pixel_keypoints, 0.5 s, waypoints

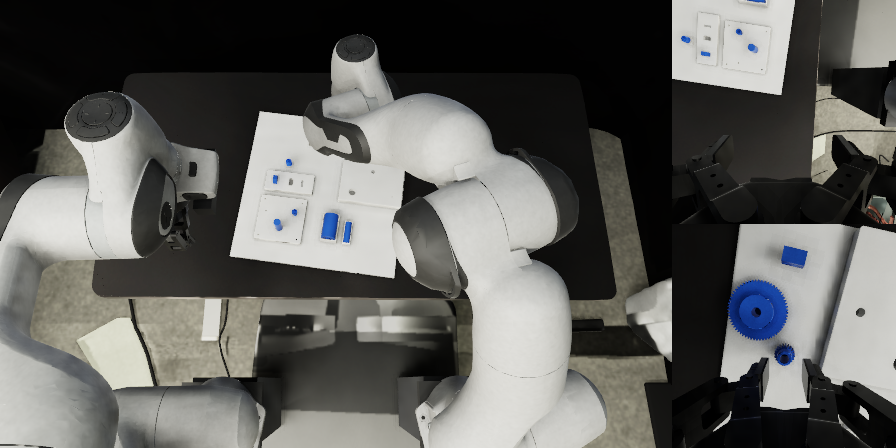R 36 -207 1163, 1 31 95, 5 95 -31, 30. L -246 -15 825, 1 30 95, 2 95 -30, 85. Camera 1108, 0 -31 -95

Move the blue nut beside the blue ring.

R517338520515365517516388519
